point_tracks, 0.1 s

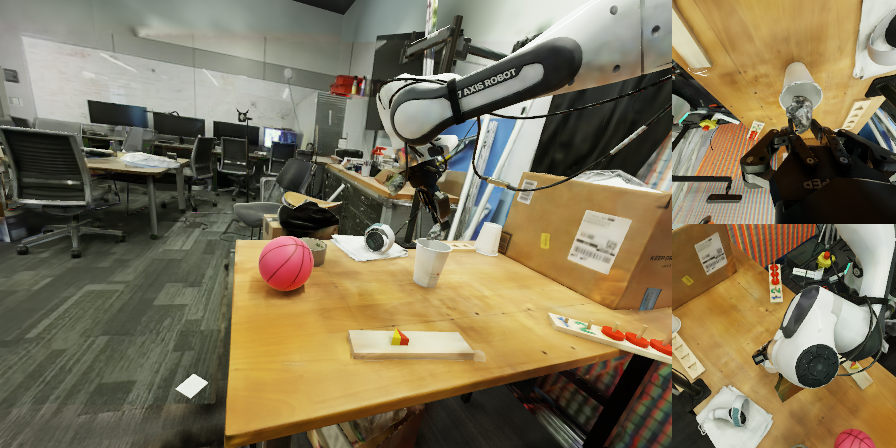R 262 -3 676, 42 86 29, -7 -29 95, 32. Camera 330, 13 -95 -29
0: (425.5, 179.3, 0.641)
1: (445.8, 226.0, 0.651)
2: (436.6, 220.0, 0.701)

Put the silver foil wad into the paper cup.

0: (421.5, 192.3, 0.652)
1: (438.4, 235.9, 0.679)
2: (435.1, 233.3, 0.698)
